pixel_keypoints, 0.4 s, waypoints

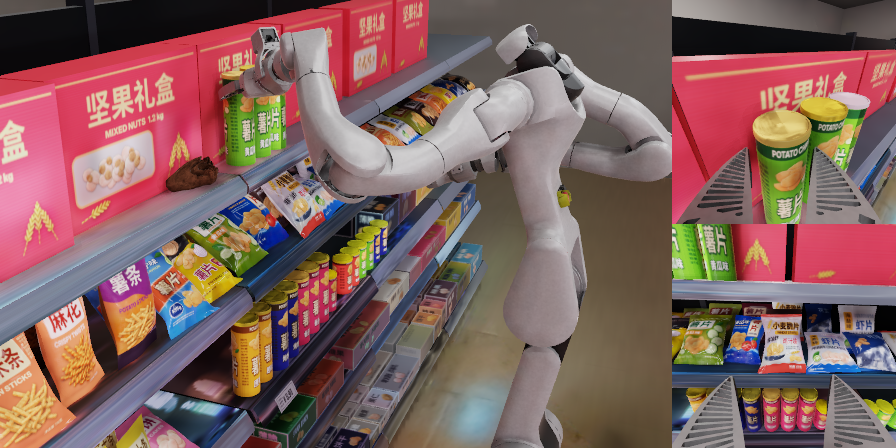R 135 -110 2112, -87 20 46, 37 -35 86, 119. L -215 -295 1813, -47 7 88, 87 -16 47, 81. Camera 785, 0 -94 -34

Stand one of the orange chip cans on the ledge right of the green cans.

L444304480445319483401325482
